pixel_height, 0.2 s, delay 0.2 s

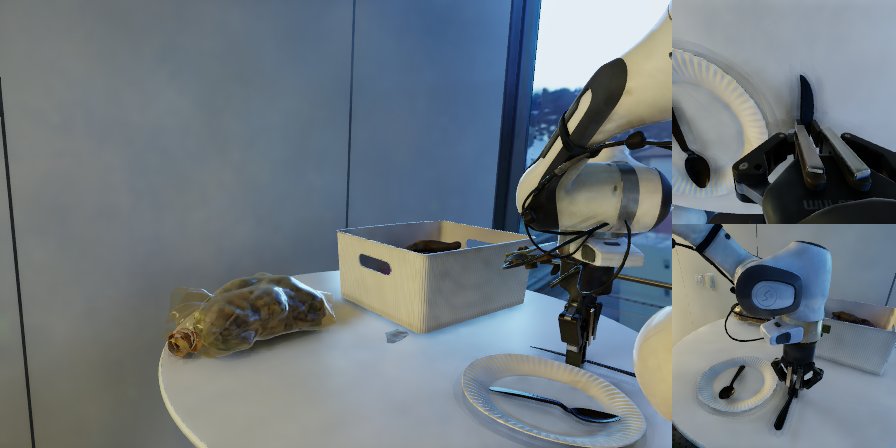R 408 313 652, -1 100 -2, 74 2 68, 16. Camera 327, 0 15 99, 100 -3 0

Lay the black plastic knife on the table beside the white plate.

R576356013502503499514
